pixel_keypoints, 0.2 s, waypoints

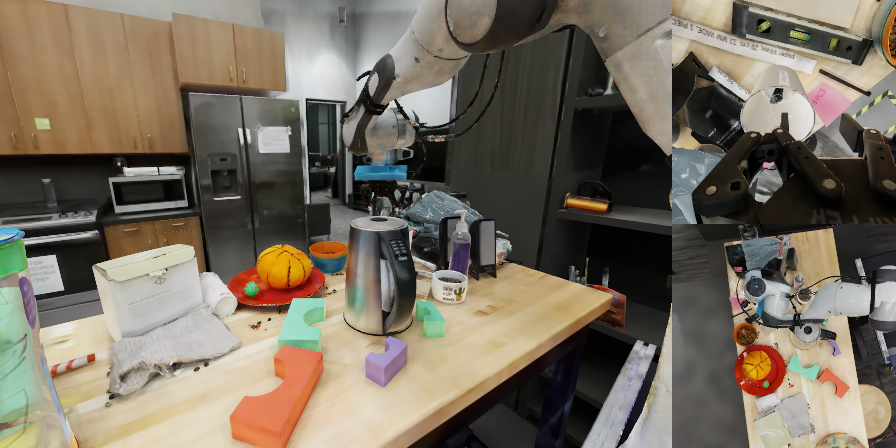R 148 -28 913, 9 90 42, -94 -6 33, 56. Camera 370, -2 -97 -25

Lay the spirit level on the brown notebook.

R543432491553488509529489477
